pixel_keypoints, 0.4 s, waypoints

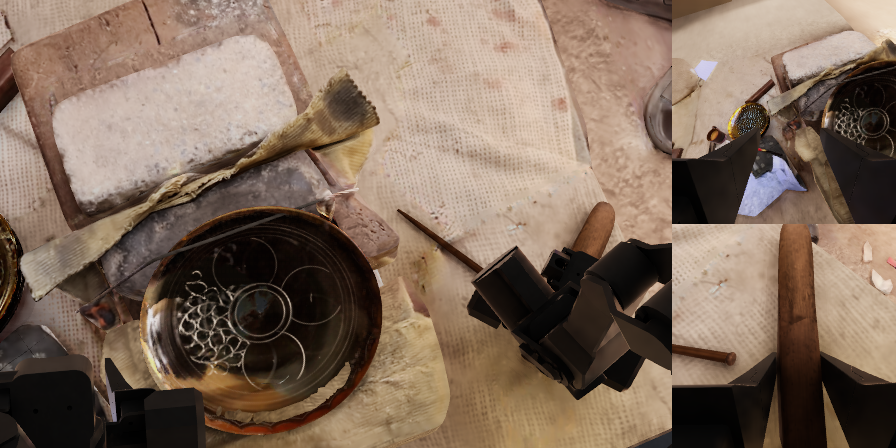R 245 102 1202, 17 -10 98, 89 45 -11, 32. L -195 111 775, -19 -52 83, 98 -7 18, 56. Camera 1193, 0 -29 -96

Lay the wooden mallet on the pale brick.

R735643438719604443737613446 L228886500285721500178736500
